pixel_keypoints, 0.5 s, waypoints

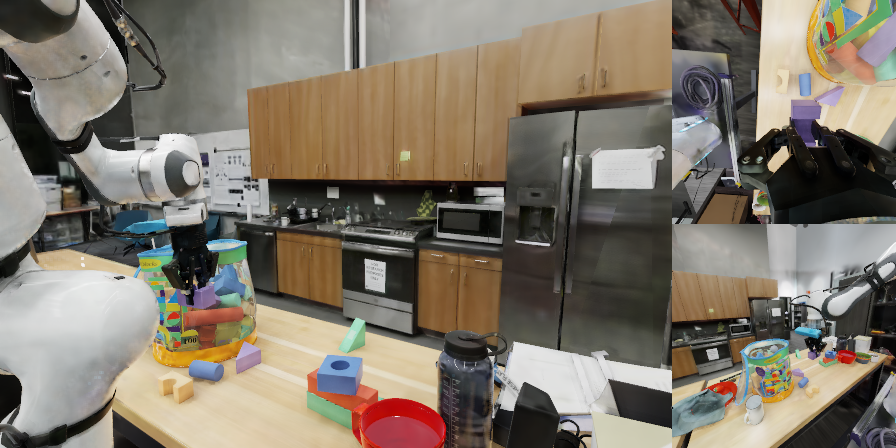R -304 159 822, 6 99 15, 46 -16 87, 31. Camera 490, -3 -99 -14

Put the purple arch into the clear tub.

R357441602360517616362515582
